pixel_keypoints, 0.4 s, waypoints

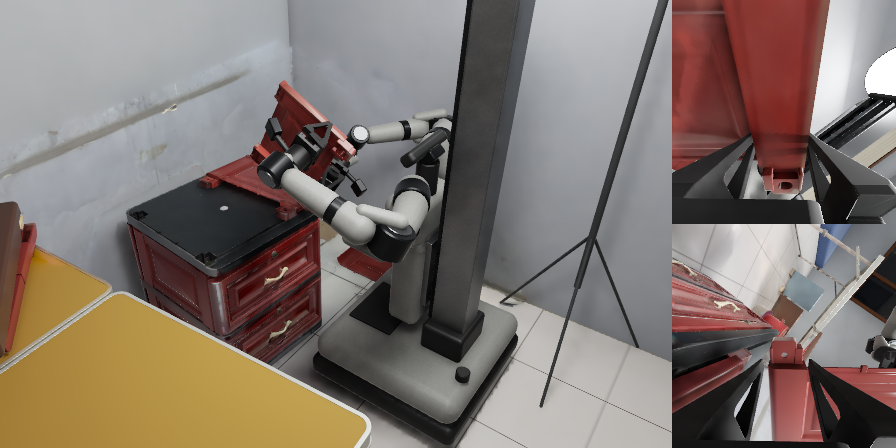R -45 -92 1729, -46 74 -48, 33 -36 -87, 53. L -29 -223 1434, 59 -65 48, 32 -36 -88, 59. Camera 1483, 0 -83 -56

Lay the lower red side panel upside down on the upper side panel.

R496430486472481488481464483 L457407500490357512485369488
